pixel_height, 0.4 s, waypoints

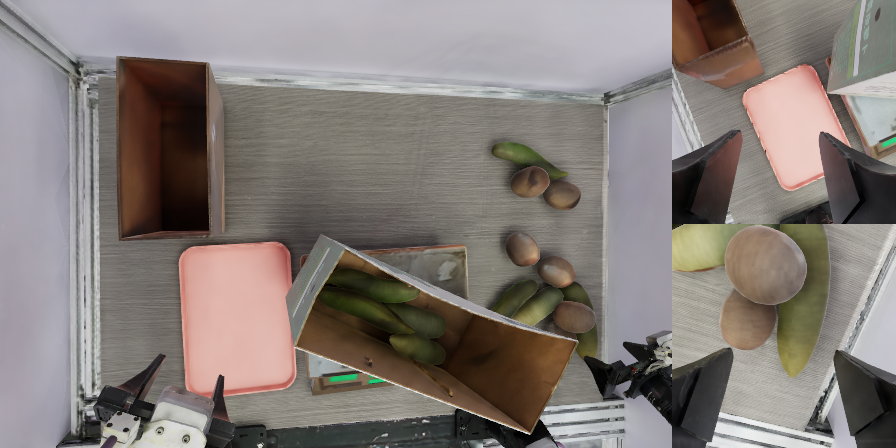R 686 724 -272, -12 82 56, 94 -8 32, 84. L -86 471 -172, 29 64 72, 93 0 -38, 65. Camera 852, 17 99 -1, 99 -17 0

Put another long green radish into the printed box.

R603335146498460485504 L189375381500500500500
